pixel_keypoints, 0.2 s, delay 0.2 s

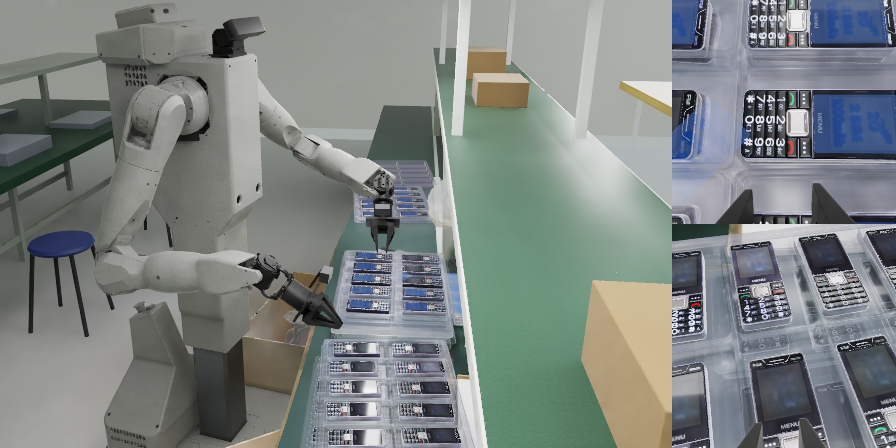R 2 233 1570, 82 57 0, -22 32 -92, 15. L 138 74 2002, -5 91 -41, -100 -2 8, 25. Camera 920, 0 -94 -34

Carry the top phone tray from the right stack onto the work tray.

R481632422519679440518693434 L546511428536570424555569425
